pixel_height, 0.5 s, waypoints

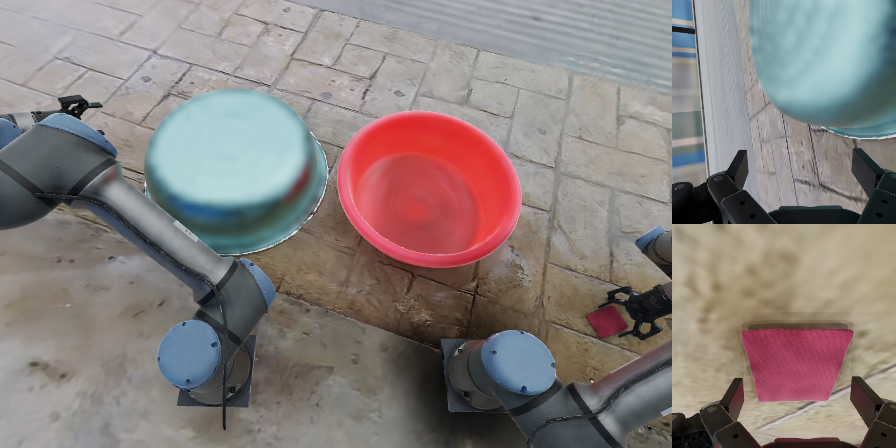R 855 1121 282, -50 85 -17, 33 0 -94, 88. L -694 846 821, 65 46 61, -29 89 -35, 87. Camera 1137, 2 88 48, 100 -2 0

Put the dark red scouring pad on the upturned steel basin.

R608321012500500500460 L103119291500500500501
